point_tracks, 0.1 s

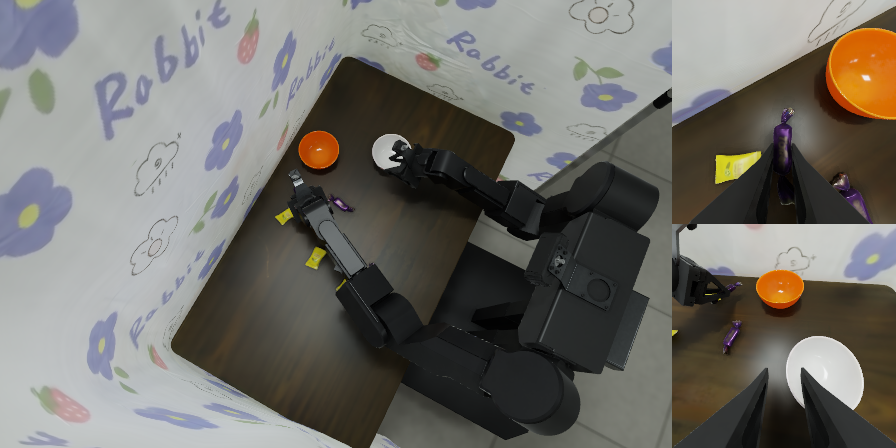R 150 -162 1261, -70 -11 71, 38 -89 24, 36. L -100 -81 1310, -30 -32 90, 87 -47 13, 19. Camera 1291, 1 -25 -97
0: (427.2, 166.1, 1.176)
1: (387.1, 174.1, 1.254)
2: (394.2, 156.5, 1.267)
10: (311.9, 208.0, 1.202)
11: (307.1, 192.5, 1.312)
12: (295.0, 198.8, 1.307)

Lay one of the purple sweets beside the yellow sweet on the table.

0: (427.2, 166.1, 1.176)
1: (387.0, 174.3, 1.254)
2: (394.3, 156.4, 1.268)
10: (312.5, 204.0, 1.203)
11: (305.3, 190.4, 1.312)
12: (299.1, 193.6, 1.309)
